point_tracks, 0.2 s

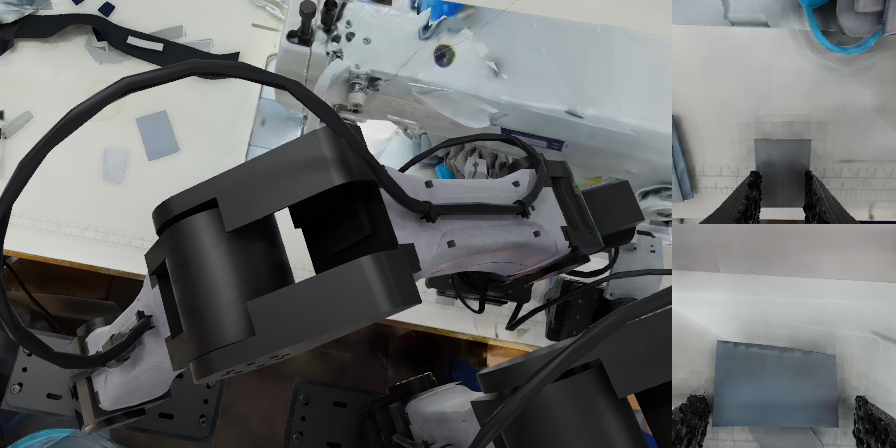R 280 93 736, -7 -9 99, 98 16 8, 71. L 134 61 708, -9 26 96, 98 18 5, 23. Camera 708, 12 -28 -95
0: (635.3, 331.9, 0.617)
1: (541.8, 299.2, 0.732)
2: (617.4, 311.3, 0.740)
10: (493.1, 256.0, 0.593)
11: (476.7, 282.6, 0.709)
12: (438.4, 275.8, 0.707)

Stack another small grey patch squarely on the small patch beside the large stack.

0: (634.0, 332.2, 0.618)
1: (540.3, 299.8, 0.733)
2: (615.7, 311.9, 0.741)
10: (488.2, 264.2, 0.606)
11: (468.2, 290.9, 0.722)
12: (432.5, 284.4, 0.719)
